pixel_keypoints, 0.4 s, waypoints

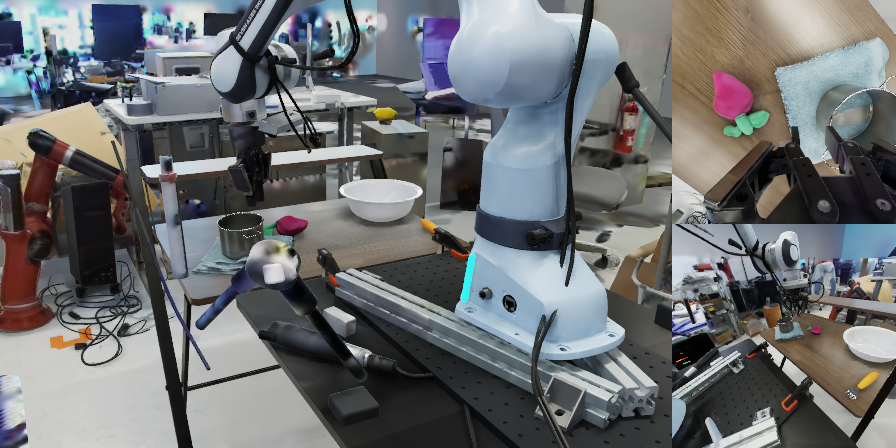R -172 -54 1275, 8 94 32, -34 33 -88, 32. Camera 493, 0 -94 -33

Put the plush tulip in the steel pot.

R408387560428458558421469552
